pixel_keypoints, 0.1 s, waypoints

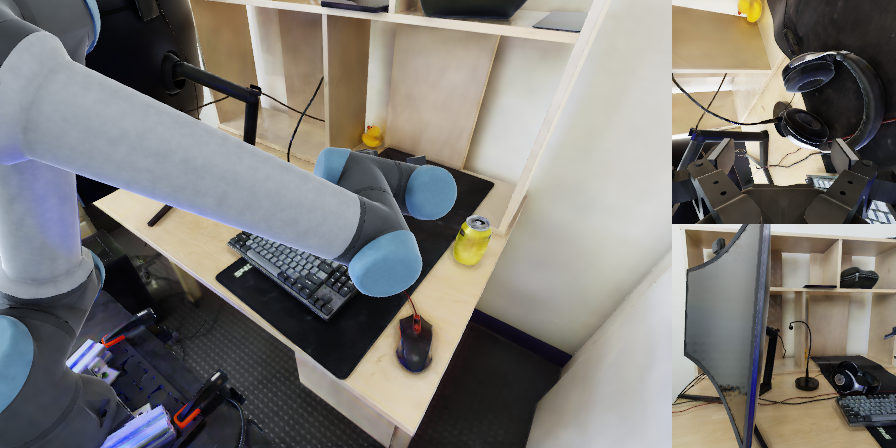R 51 -87 732, -29 -15 95, 17 96 21, 85. Camera 625, -1 -75 -66

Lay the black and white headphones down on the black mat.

R545444497520406498527472497
